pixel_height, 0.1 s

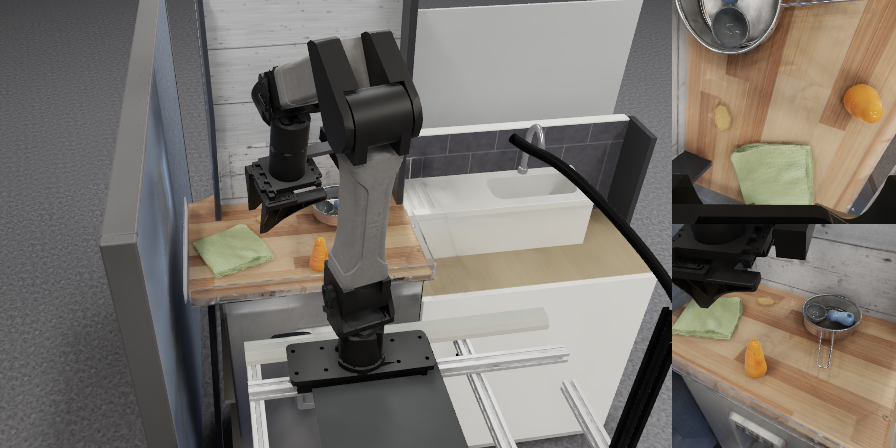R -119 667 922, -10 98 19, 41 21 -89, 51. Camera 755, 1 60 80, 100 -1 0

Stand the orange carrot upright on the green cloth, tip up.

R300220092479503501499
